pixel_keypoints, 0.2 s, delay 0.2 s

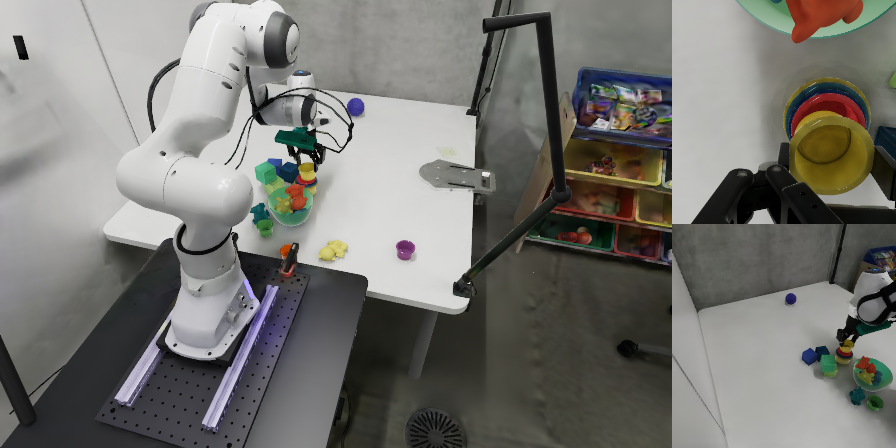R -101 -200 1430, 1 72 69, -92 -27 30, 65. Camera 940, -1 -73 -69

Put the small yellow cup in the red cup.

R468371499478419499461412496
